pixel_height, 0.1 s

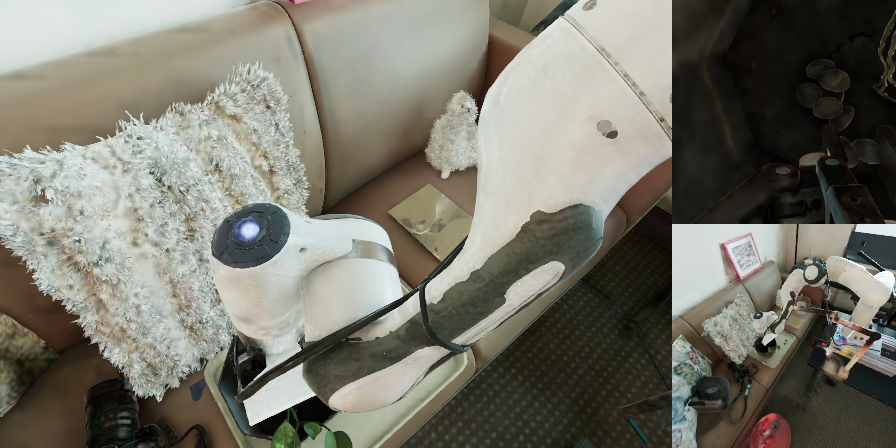R -69 600 195, 0 100 0, -92 0 -39, 23. Camera 697, 1 78 62, 100 -2 0

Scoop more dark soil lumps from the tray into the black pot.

R286366097500500500477
